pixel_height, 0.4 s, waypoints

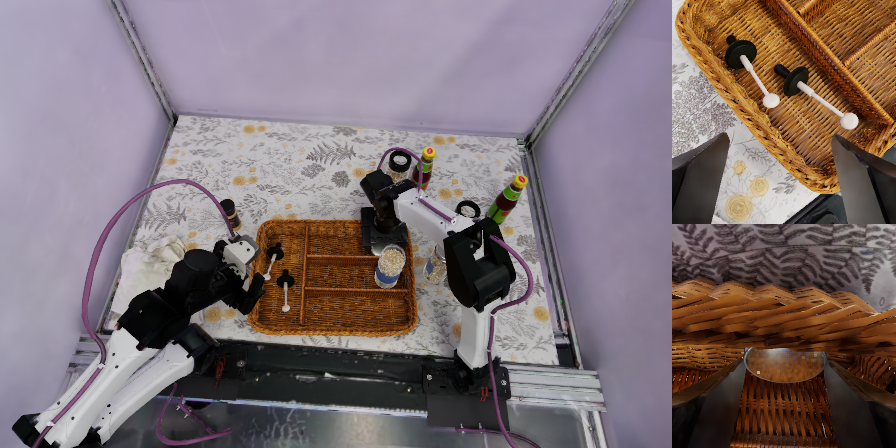R 138 956 463, -1 99 16, 100 0 4, 58. L -173 830 324, 54 58 61, 75 0 -66, 76. Camera 990, 2 87 49, 100 -2 0

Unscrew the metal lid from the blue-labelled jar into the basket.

R382247034501501500511 L251278160500500500501
